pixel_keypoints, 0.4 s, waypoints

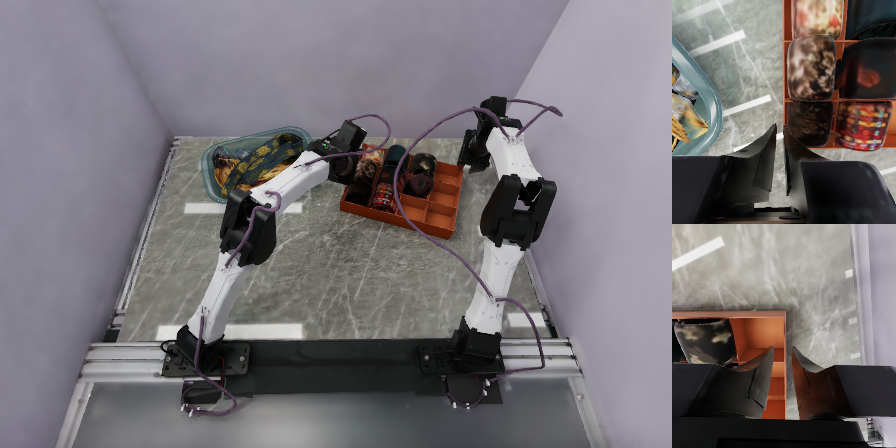R 399 -177 992, 14 5 99, 95 27 -14, 25. L 25 -135 963, 17 -10 98, 95 27 -14, 9. Camera 858, 2 -51 -86

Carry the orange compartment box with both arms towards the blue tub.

R638407524621419520633423522 L504435519513438517507435516
